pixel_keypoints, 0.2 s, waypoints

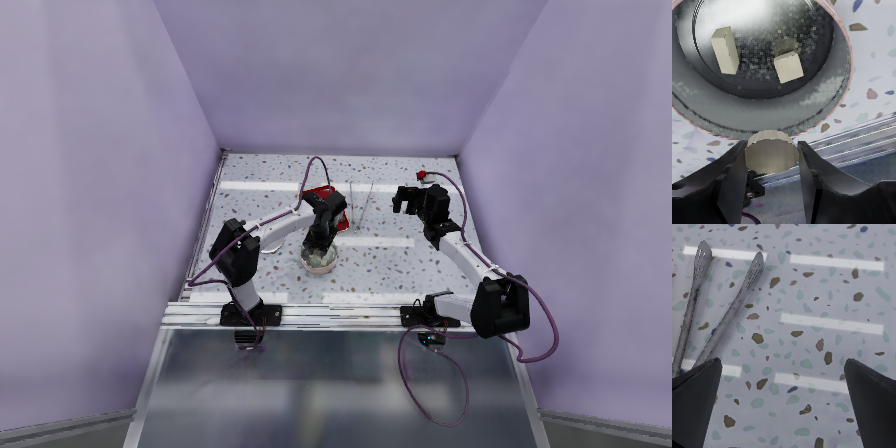R 252 -93 956, -19 -60 78, 98 -8 17, 88. L -63 99 922, 2 48 88, 92 34 -21, 35. Camera 959, 3 -49 -87

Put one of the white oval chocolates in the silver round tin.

R584490500556463500584460500 L479532553485553553477548545
